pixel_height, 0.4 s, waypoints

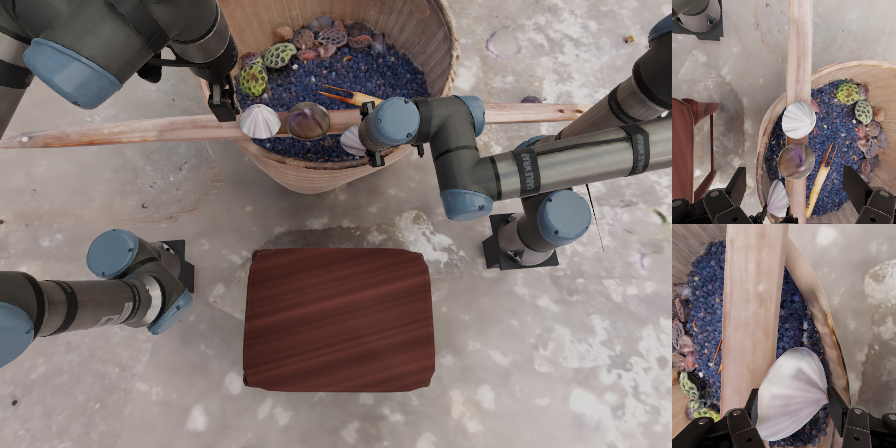R 69 852 475, -8 91 40, 17 41 -90, 64. L -181 577 419, -2 97 23, -8 -24 97, 87. Camera 1282, -1 96 29, 100 1 0

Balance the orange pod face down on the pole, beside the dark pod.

R368133459500500500460 L232088705500500500501
